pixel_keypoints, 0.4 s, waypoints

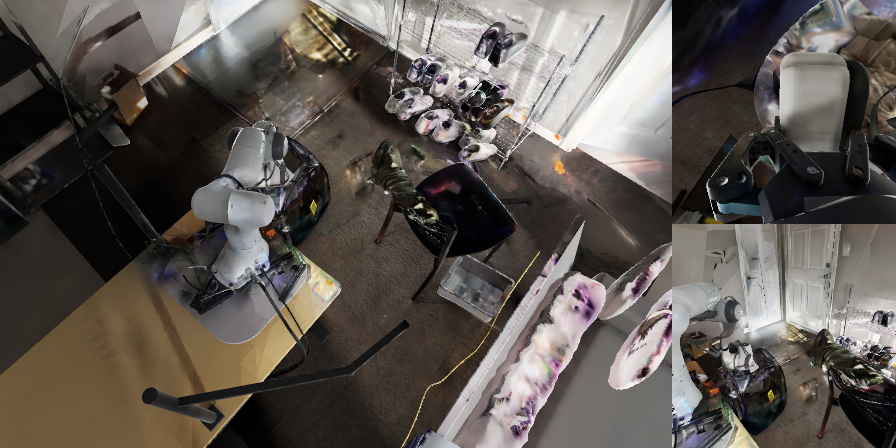R -287 -166 2231, -2 48 88, -20 -86 47, 68. Camera 1504, 1 -48 -88

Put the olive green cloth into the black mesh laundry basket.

R442432500447465498443438502
